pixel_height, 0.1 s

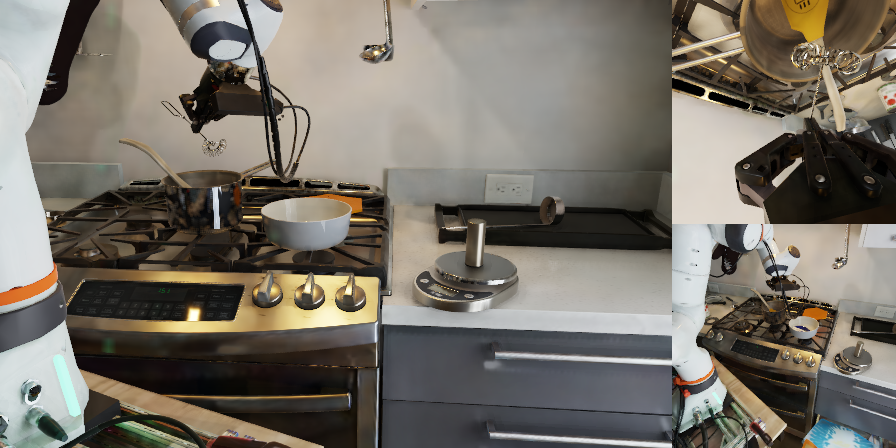R -300 158 1207, -52 71 47, -74 -11 -66, 4. Camera 414, 0 30 95, 100 1 0

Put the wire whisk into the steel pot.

R195143221516487499496
